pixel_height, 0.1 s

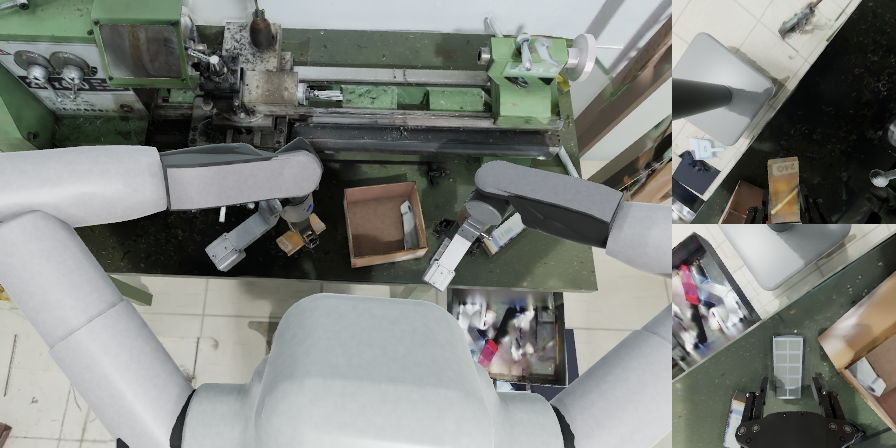R 242 929 263, 0 100 0, -80 0 60, 54. L -66 836 257, 0 100 0, -62 0 79, 37. Camera 971, 0 95 31, 100 0 0

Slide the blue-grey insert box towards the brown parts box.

R453243043500500500499 L304231134501502499488
